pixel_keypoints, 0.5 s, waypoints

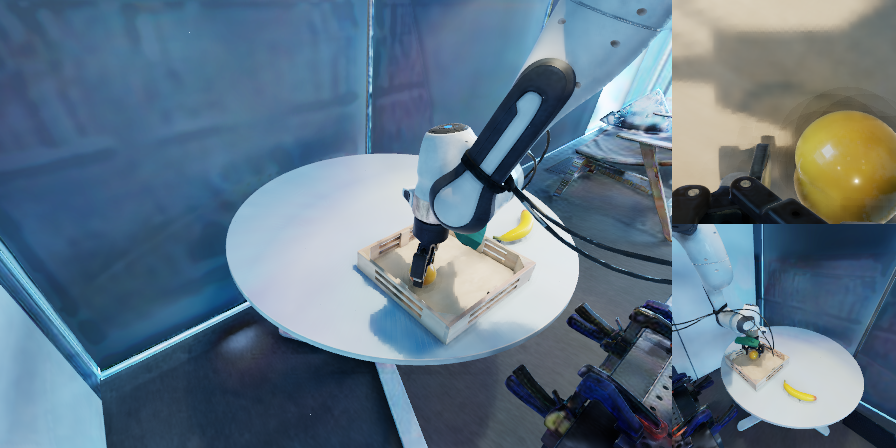R 205 118 757, 3 83 56, -49 50 -72, 82. Camera 558, -4 -82 -56

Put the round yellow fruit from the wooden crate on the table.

R594514499589568470585583532
